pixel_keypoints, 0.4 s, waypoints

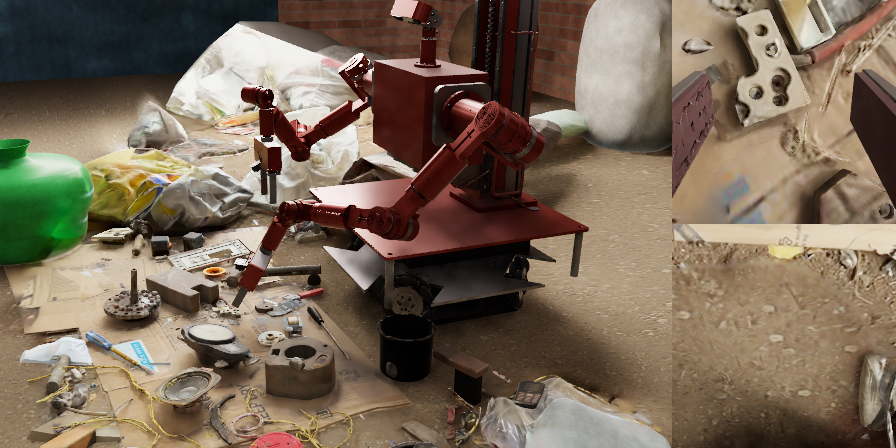R -207 -89 2246, 0 95 32, -35 -30 89, 94. L -253 191 1928, -45 74 50, 18 -48 86, 51. Camera 898, 0 -94 -34

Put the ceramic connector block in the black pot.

L422582509406616509397640505
